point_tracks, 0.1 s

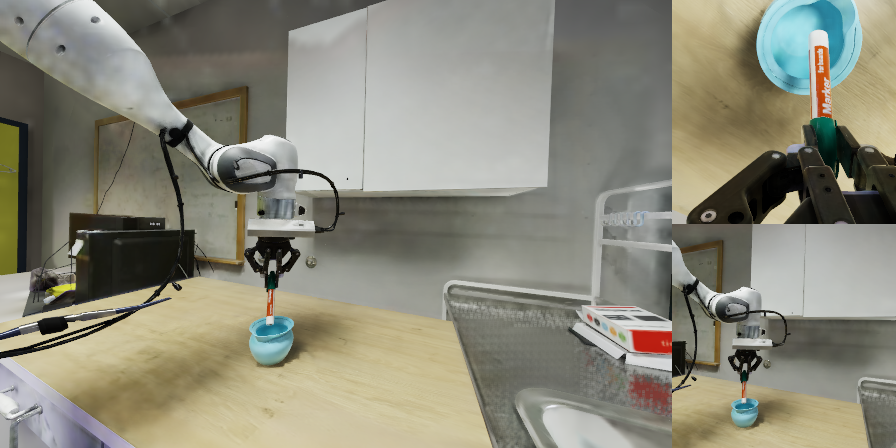R -165 148 552, -11 98 18, -94 -5 -32, 21. Camera 325, 3 -100 -1
0: (274.4, 236.6, 0.530)
1: (279.8, 281.5, 0.559)
2: (262.9, 282.1, 0.545)

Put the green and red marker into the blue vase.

0: (275.5, 253.0, 0.503)
1: (277.2, 295.6, 0.544)
2: (268.9, 296.2, 0.537)
